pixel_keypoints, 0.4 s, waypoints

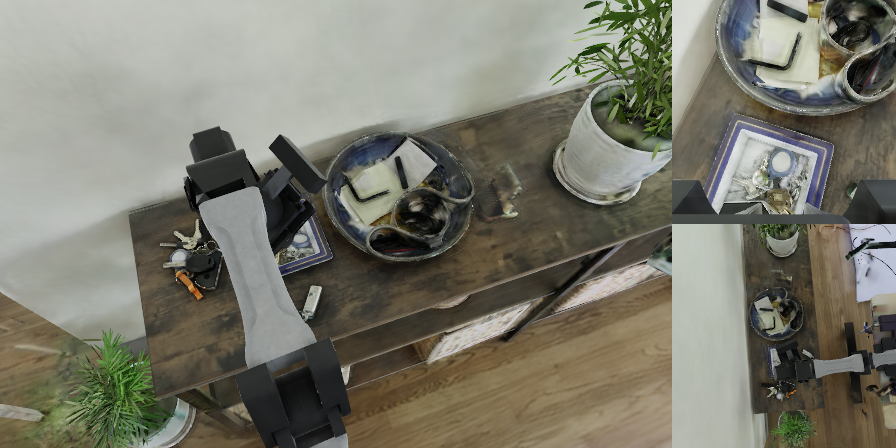R -94 19 762, 41 9 91, 62 70 -35, 38. Camera 757, 0 -50 -87

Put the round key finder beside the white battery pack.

R416509556447498547468534548
